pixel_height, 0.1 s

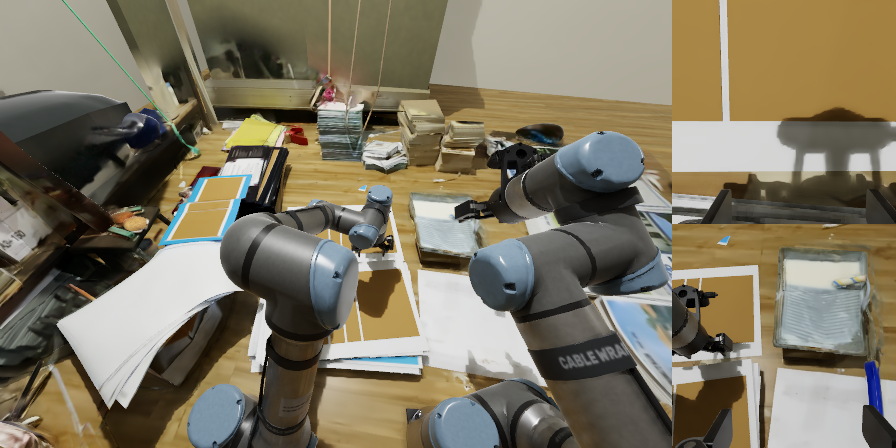R 326 458 439, 2 86 51, 100 0 -3, 88. L 125 844 621, 0 100 3, 100 0 2, 87. Camera 894, -1 73 68, 100 1 0

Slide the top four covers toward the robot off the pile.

L371256043500500500500
